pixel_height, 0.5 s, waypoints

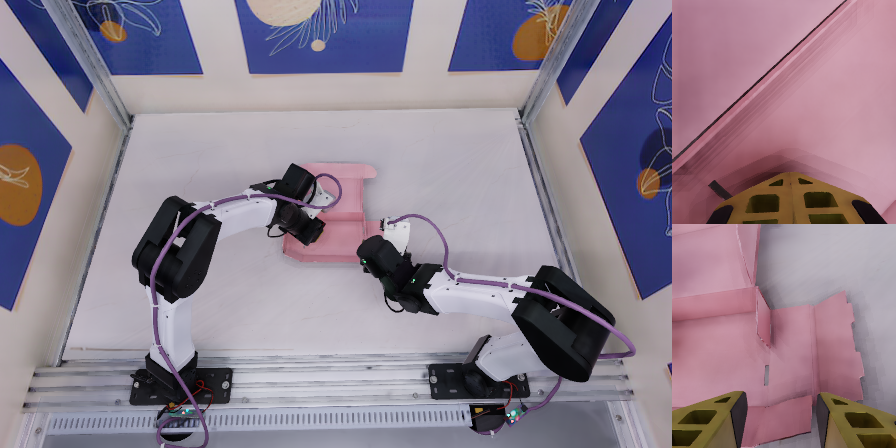R 94 880 464, -10 61 79, 98 20 -3, 39. L -57 939 531, 37 91 20, 72 -15 -68, 0. Camera 955, 0 86 51, 100 0 0

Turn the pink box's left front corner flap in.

R382253064475492527507 L312238007496499503500
